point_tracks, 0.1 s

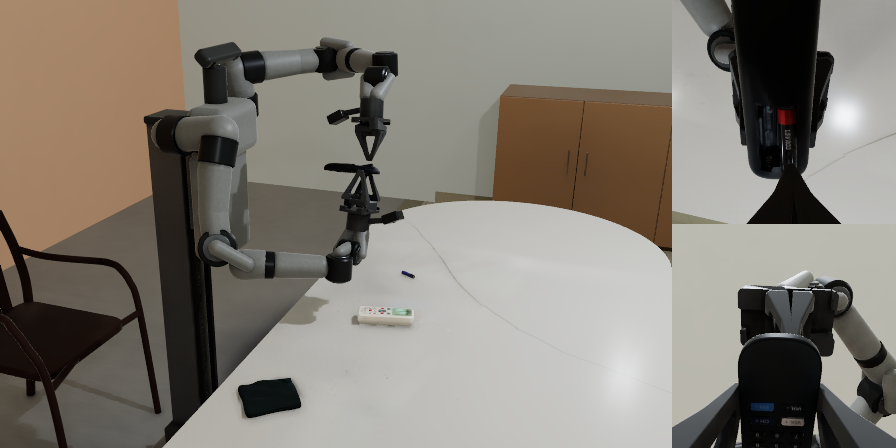R 68 -118 1765, 12 -99 -12, 44 -6 90, 42. L 81 -164 1764, -4 99 10, 40 -7 91, 0. Camera 822, 0 -94 -34
0: (358.0, 224.0, 1.780)
1: (358.9, 174.8, 1.737)
2: (369.3, 174.8, 1.793)
10: (372.0, 105.5, 1.752)
11: (371.0, 156.0, 1.773)
12: (368.0, 155.9, 1.755)

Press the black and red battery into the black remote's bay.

0: (358.4, 223.9, 1.776)
1: (360.4, 174.5, 1.740)
2: (368.6, 174.6, 1.783)
10: (371.4, 108.5, 1.752)
11: (370.5, 159.0, 1.773)
12: (367.5, 158.9, 1.755)
